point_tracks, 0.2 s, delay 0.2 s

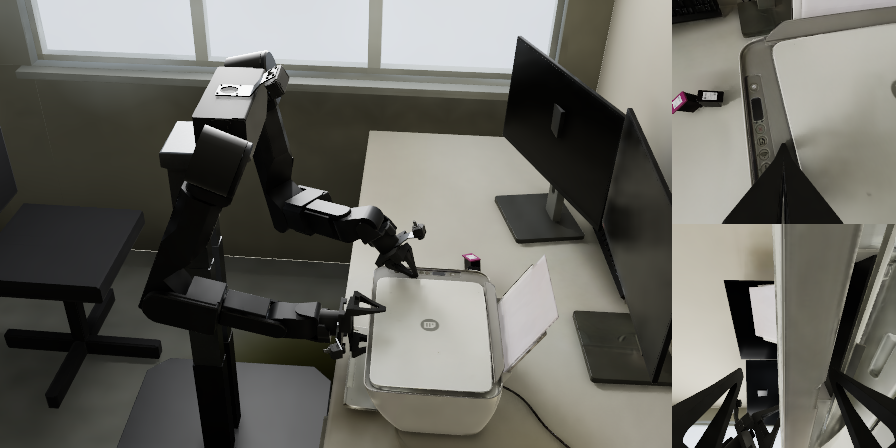R 98 228 1738, 99 5 -10, 1 83 56, 98. L 186 120 1878, 64 73 23, -32 53 -79, 0. Base. Camera 1310, 0 -83 -56
0: (326.6, 322.7, 1.751)
1: (380.6, 305.9, 1.705)
2: (379.6, 345.9, 1.771)
10: (382.1, 237.6, 1.850)
11: (412.3, 276.3, 1.870)
12: (414.3, 271.5, 1.886)
base: (0.000, 0.000, 0.000)

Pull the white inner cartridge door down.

0: (322.9, 329.4, 1.761)
1: (377.5, 314.5, 1.718)
2: (374.4, 354.3, 1.786)
10: (380.1, 243.9, 1.864)
11: (407.8, 283.1, 1.890)
12: (409.8, 278.2, 1.905)
